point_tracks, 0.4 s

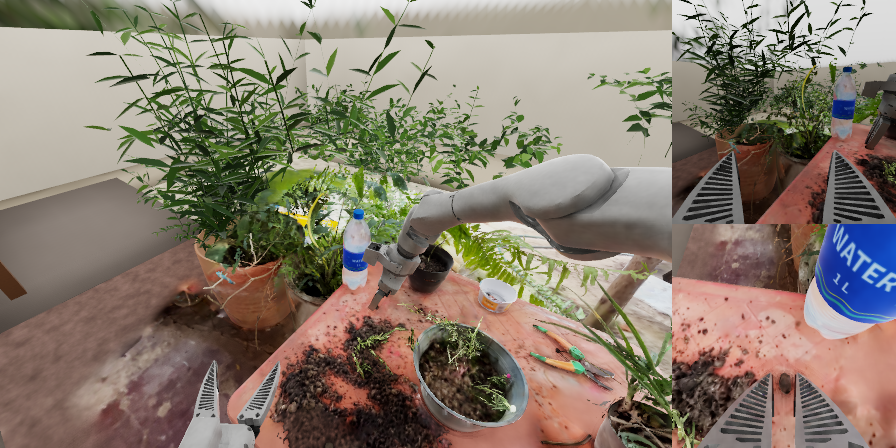R 119 246 846, -25 74 62, 47 -47 75, 27. L -184 295 556, 0 -41 91, 100 0 0, 119. Base. Camera 685, 0 -84 -54
0: (388.6, 279.2, 0.772)
1: (371.4, 308.1, 0.829)
2: (376.9, 297.7, 0.864)
10: (223.8, 433.3, 0.447)
11: (279.9, 368.0, 0.556)
12: (212.2, 367.8, 0.556)
base: (0.000, 0.000, 0.000)

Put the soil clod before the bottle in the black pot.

0: (388.4, 280.3, 0.774)
1: (371.7, 308.3, 0.834)
2: (376.6, 299.0, 0.865)
10: (223.8, 433.3, 0.446)
11: (279.9, 368.0, 0.555)
12: (212.2, 367.8, 0.556)
